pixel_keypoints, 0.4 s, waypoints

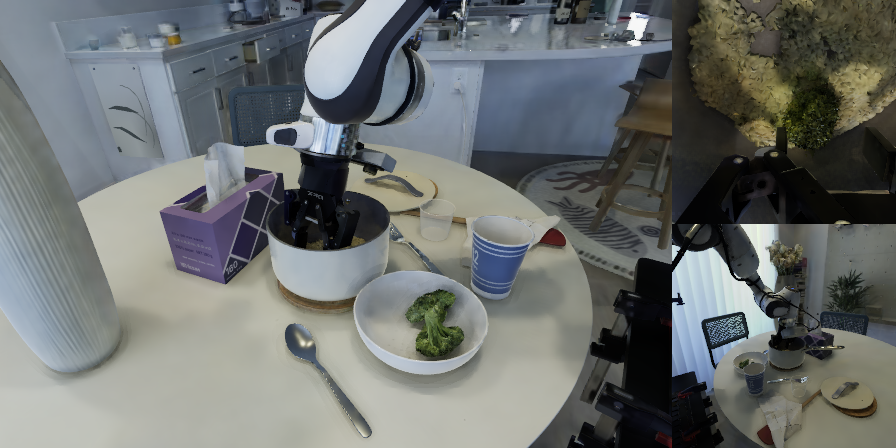R -37 52 625, -13 94 31, 72 31 -63, 60. Camera 435, -3 -86 -51

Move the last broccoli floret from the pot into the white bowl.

R481476525457565524488593532
